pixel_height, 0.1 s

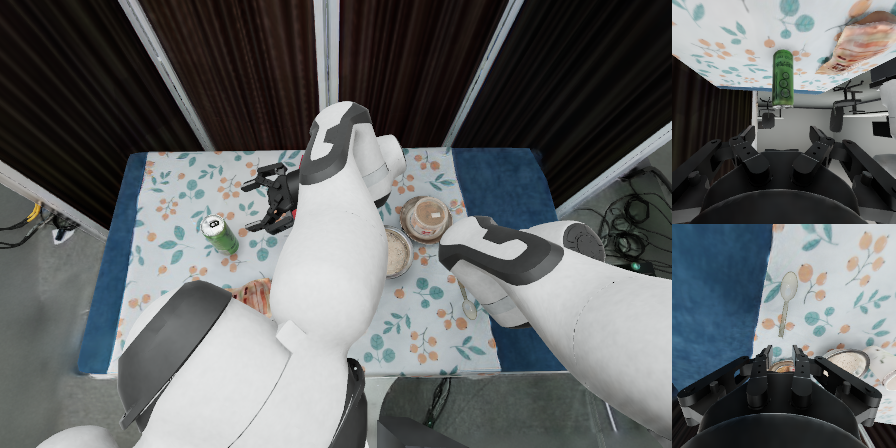R 306 783 240, -11 97 22, -94 -3 -33, 32. L -180 687 330, -92 34 -19, 20 0 -98, 85. Camera 878, 1 92 39, 100 -1 0

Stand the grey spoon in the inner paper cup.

R470269078493507497499 L247208191500500500501
